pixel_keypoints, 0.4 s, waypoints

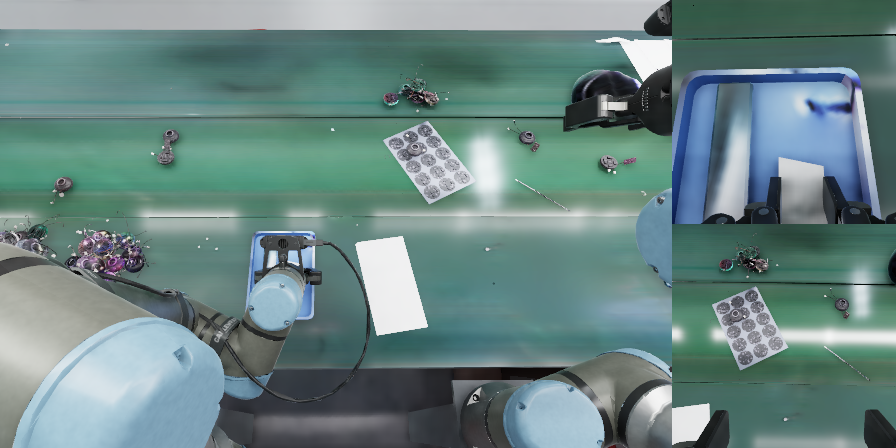R 366 -140 567, -3 -4 100, 100 -2 3, 88. L -98 103 896, -2 -6 100, 100 0 2, 30. Camera 872, 1 -45 -89

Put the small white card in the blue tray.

R832318500720352500799350500 L450586500470570500441570500
